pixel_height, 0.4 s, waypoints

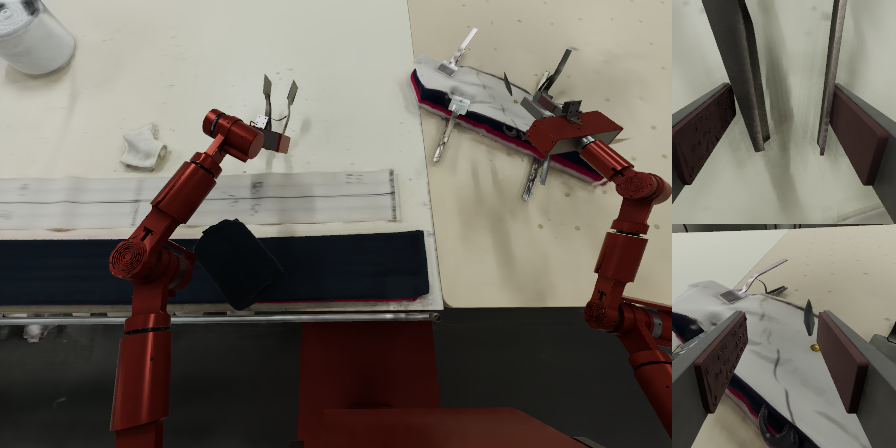R 502 573 504, -21 32 92, 98 5 21, 41. L -187 692 468, 11 88 47, 96 2 -28, 54. Camera 716, 0 95 30, 100 0 0

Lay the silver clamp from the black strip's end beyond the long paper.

R535102144501500500501 L264143017496491500464
